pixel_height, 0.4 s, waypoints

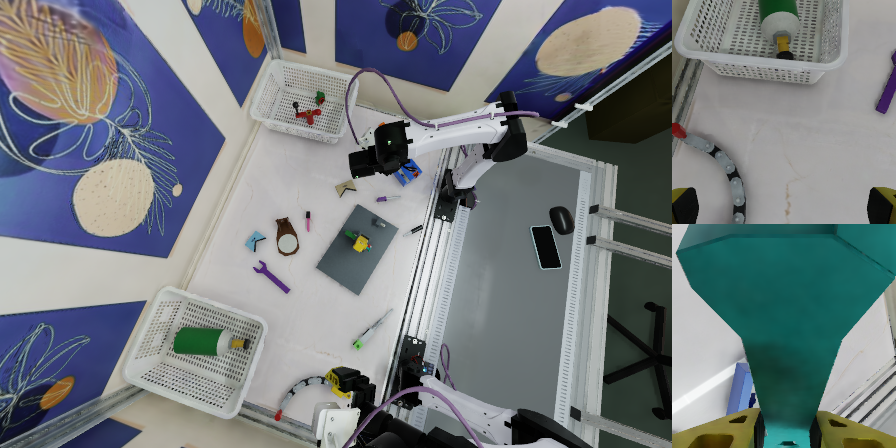R 163 682 380, 18 82 54, 57 -54 62, 17. L -22 557 -228, -76 64 13, 17 0 99, 70. Camera 847, -1 97 23, 100 1 0

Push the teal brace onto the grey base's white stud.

R392186176529480552483 L327397290500500500501
